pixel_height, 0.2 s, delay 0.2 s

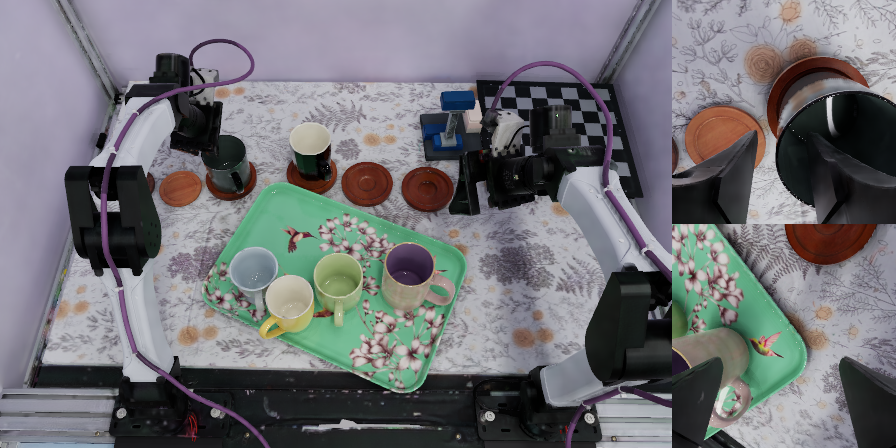R 223 792 510, -50 75 44, 86 33 40, 89. L -285 856 685, 10 87 48, 98 -1 -18, 35. Camera 948, -2 86 51, 100 2 0

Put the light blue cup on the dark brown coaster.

R473201156500500500500 L202146112500499500501
